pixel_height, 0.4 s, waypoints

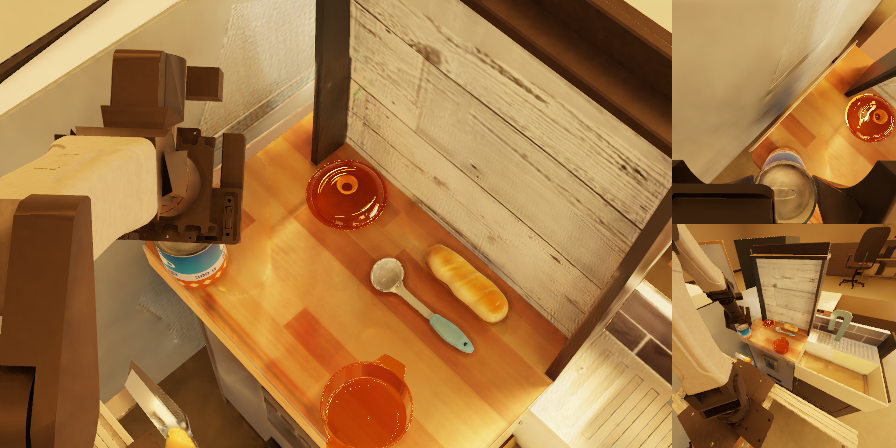R -146 746 390, 2 89 46, 100 0 -5, 74. Camera 806, 0 88 48, 100 0 0

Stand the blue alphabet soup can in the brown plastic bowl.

R185223076504500499475
